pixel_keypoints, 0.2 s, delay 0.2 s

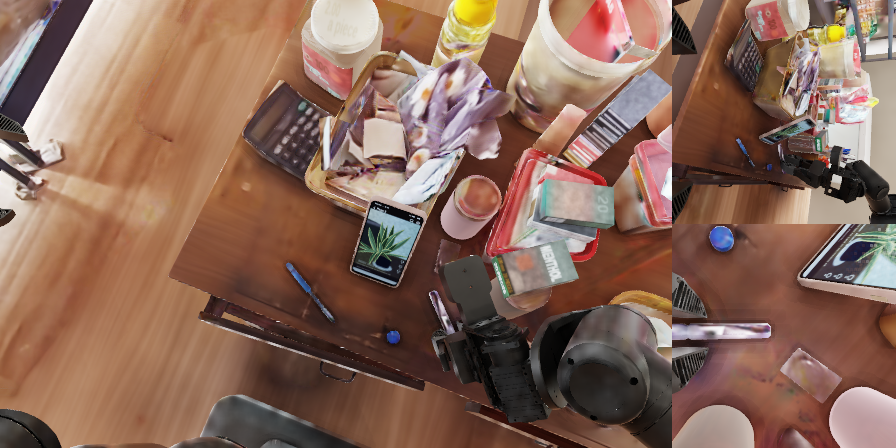R 172 162 821, -9 3 100, 93 -34 10, 25. L -372 -58 689, 94 11 32, -2 96 -28, 94. Camera 851, 0 -28 -96

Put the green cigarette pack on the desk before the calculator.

R662694404608683415641653420 L113408500
